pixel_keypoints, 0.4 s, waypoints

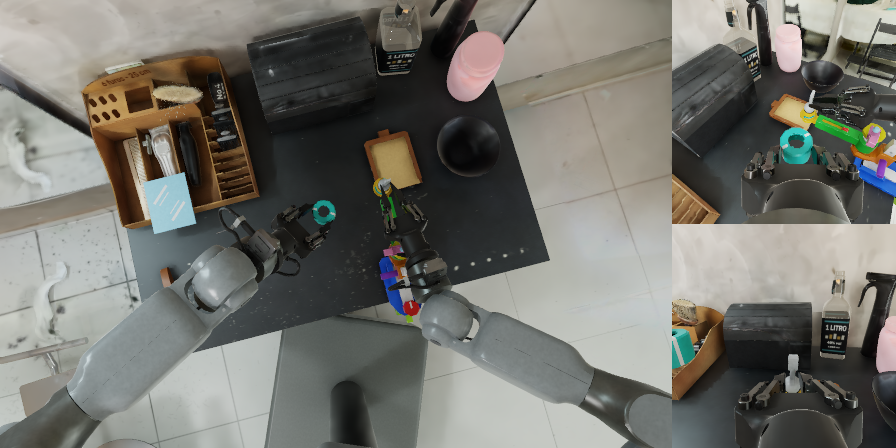R 108 -78 1019, -33 -84 44, 94 -35 5, 21. L -28 -19 952, 51 -39 77, 70 70 -10, 45. Camera 1150, 1 -12 -99

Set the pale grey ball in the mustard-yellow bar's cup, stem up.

R602545475567475476586465476 L478499486520477488502451486
